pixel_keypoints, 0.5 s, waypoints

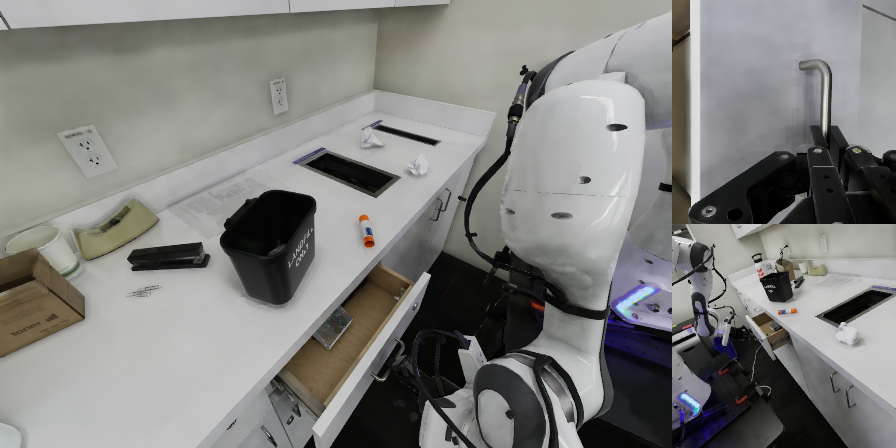R 125 308 587, -43 0 90, 48 84 23, 9. Camera 487, 0 -76 -65

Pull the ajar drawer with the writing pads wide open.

R653818401595750422599761419
